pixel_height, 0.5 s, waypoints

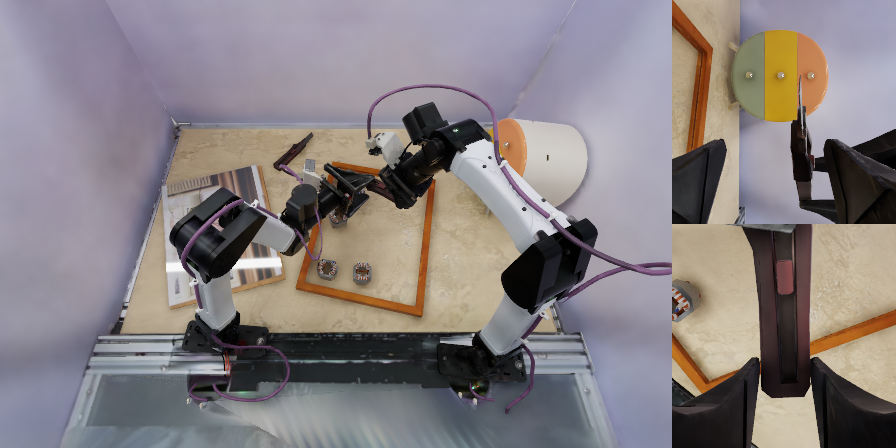R 161 656 436, -33 91 24, 60 1 80, 36. L 78 688 489, 70 6 71, 8 -100 1, 72. Camera 856, 0 88 48, 100 0 0

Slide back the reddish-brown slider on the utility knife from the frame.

R402197200500500500464 L367184175500500497499
